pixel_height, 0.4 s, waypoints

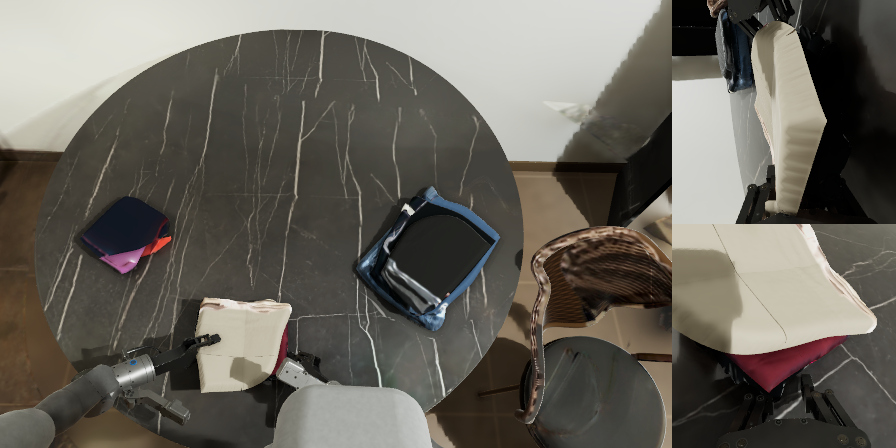R -81 1211 292, -61 55 58, 50 -30 81, 26. L -249 1174 323, 80 38 47, -28 92 -27, 33. Camera 1240, 2 88 47, 100 -2 0

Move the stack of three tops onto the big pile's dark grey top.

R293357032518501494530 L213344066500500500494
